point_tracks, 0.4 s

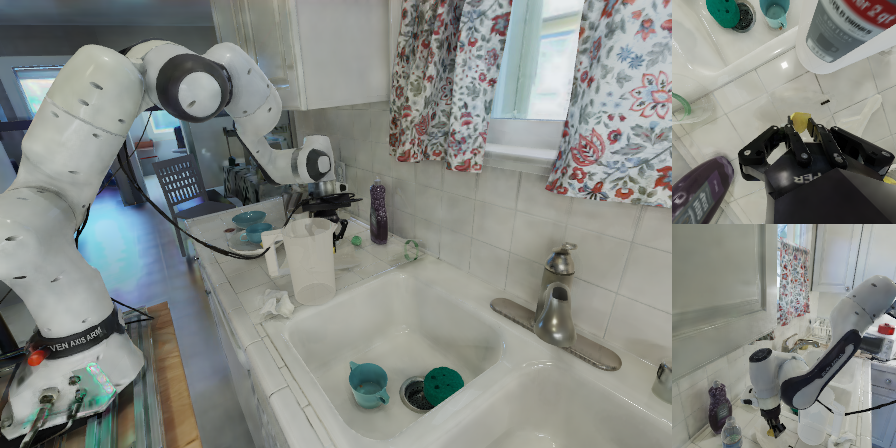R -21 79 1039, 12 96 24, -99 12 -1, 29. Camera 532, -8 -92 -39
0: (324.8, 212.1, 1.011)
1: (337.2, 248.1, 1.040)
2: (321.7, 250.0, 1.039)

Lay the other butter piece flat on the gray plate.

0: (323.5, 212.4, 1.008)
1: (335.1, 248.9, 1.035)
2: (319.7, 250.6, 1.033)
